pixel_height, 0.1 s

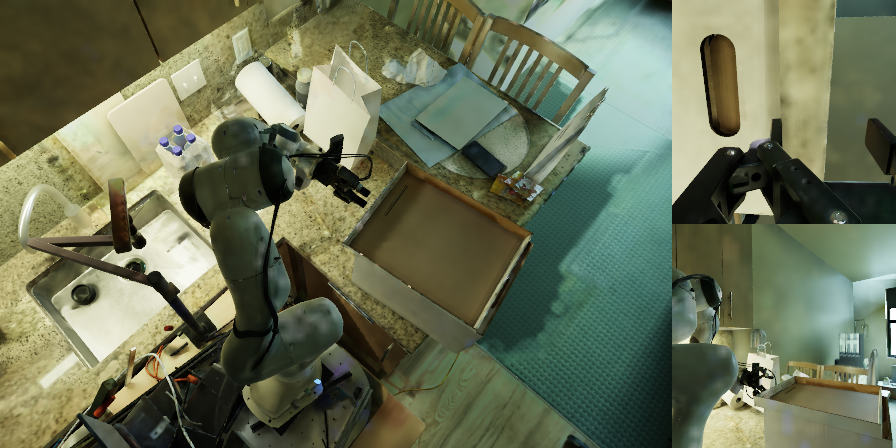R 95 1058 630, 81 10 -57, 7 -99 -8, 63. Camera 1489, 1 89 46, 100 -1 0

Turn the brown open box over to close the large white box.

R366197415491501492501
